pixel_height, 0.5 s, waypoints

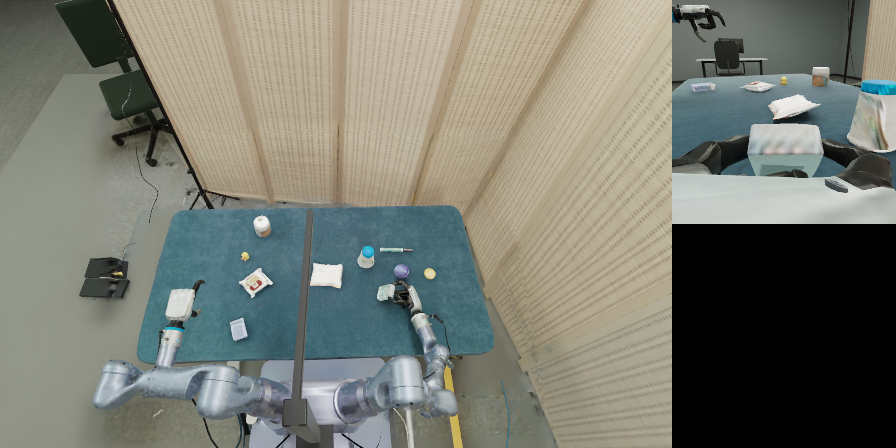R 234 1334 551, -96 -1 29, 29 0 96, 47, tips -12 98 113, -31 138 130, -32 79 85, -47 75 75, -63 69 70. L -461 1187 468, 29 81 51, 16 -56 81, 92, tips 5 75 131, 21 154 137, 27 73 101, 42 71 88, 56 65 74. Camera 1399, 1 84 55, 100 -1 0

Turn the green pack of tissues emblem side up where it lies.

R391292059495500486534t496491508i499511499 L213309163502526534487t499505497i500494501
